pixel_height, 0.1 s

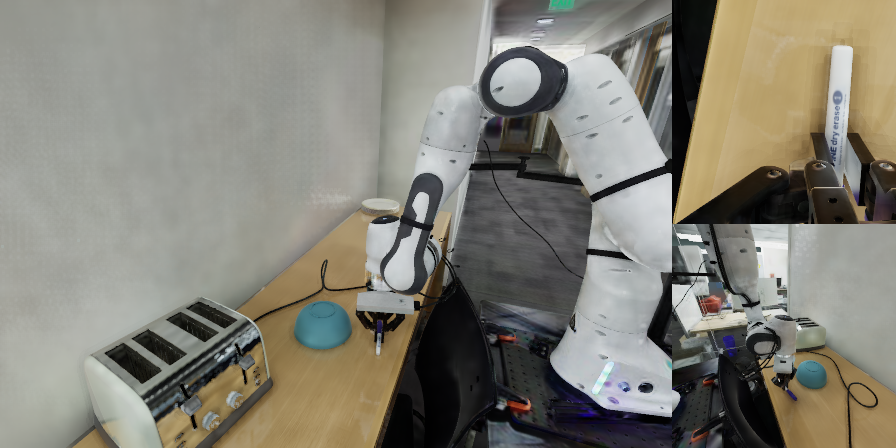R 118 605 745, 1 100 -1, -99 1 15, 15. Camera 621, 0 34 94, 100 0 0

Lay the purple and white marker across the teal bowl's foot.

R379337016500500500485
